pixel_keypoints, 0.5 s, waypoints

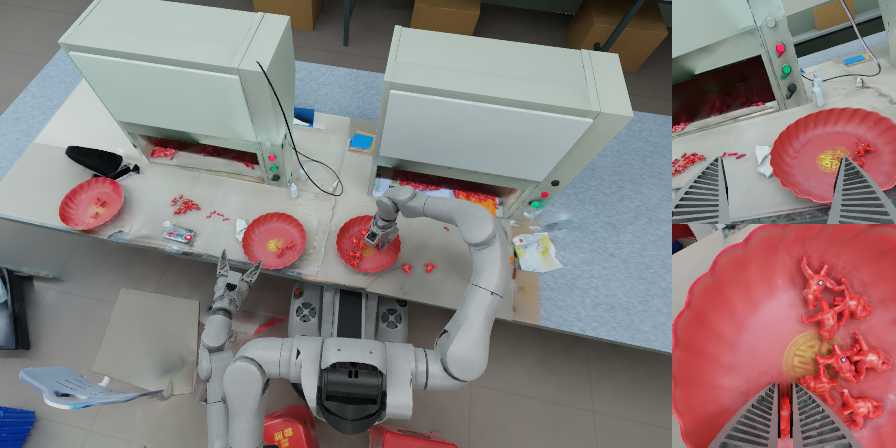R 166 86 1432, -1 48 88, -78 -55 29, 11. L -326 117 1271, 4 -63 78, 94 29 19, 119. Camera 1321, 0 -48 -88

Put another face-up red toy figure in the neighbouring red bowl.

R546512503547537502538528504 L398589500426558500387542500
